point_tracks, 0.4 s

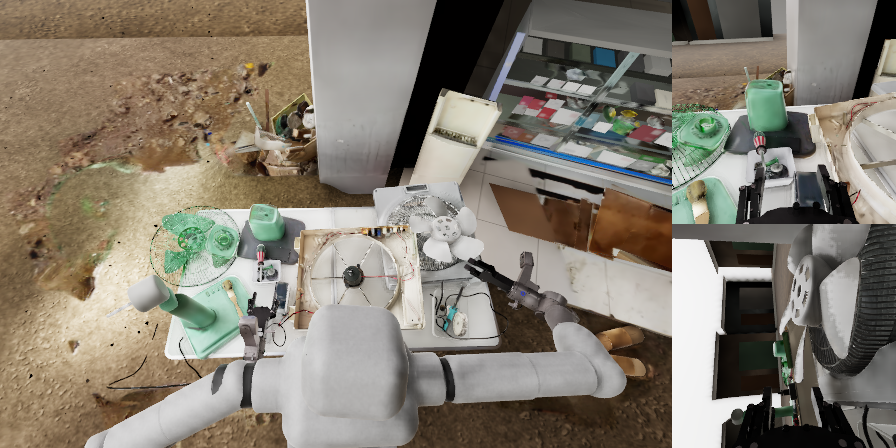R 461 140 1066, -79 -47 39, 10 53 84, 44. L -234 239 1024, 3 -77 63, 100 3 -2, 59. Camera 1195, 0 -46 -89
0: (505.6, 283.8, 1.019)
1: (472.9, 260.8, 1.039)
2: (468.0, 268.5, 1.092)
10: (257.9, 332.9, 0.948)
11: (276.9, 297.0, 1.024)
12: (252.9, 296.2, 1.025)

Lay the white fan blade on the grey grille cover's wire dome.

0: (508.8, 285.8, 1.007)
1: (475.8, 262.0, 1.028)
2: (470.8, 270.0, 1.082)
10: (257.9, 332.9, 0.948)
11: (276.8, 297.0, 1.023)
12: (253.0, 296.2, 1.025)
